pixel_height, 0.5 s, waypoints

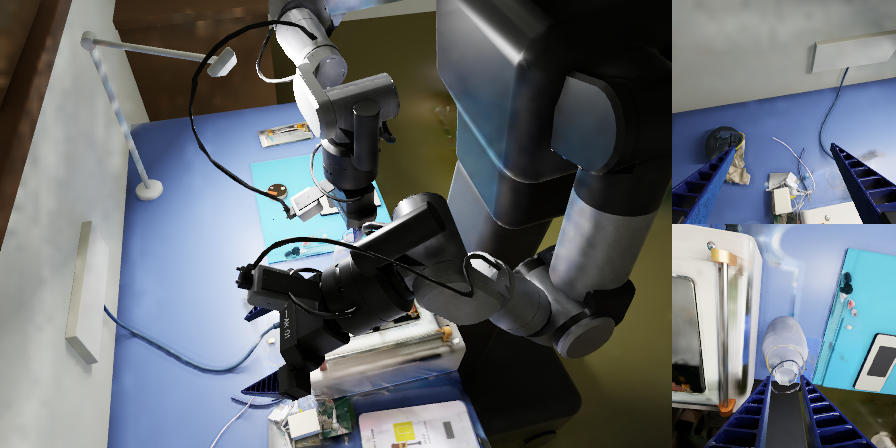R 31 678 578, -2 100 -1, -39 0 92, 32. L -113 578 289, -81 58 -10, -9 3 99, 103. Camera 846, 0 75 66, 100 0 0

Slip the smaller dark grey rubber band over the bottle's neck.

R352235160500500500495
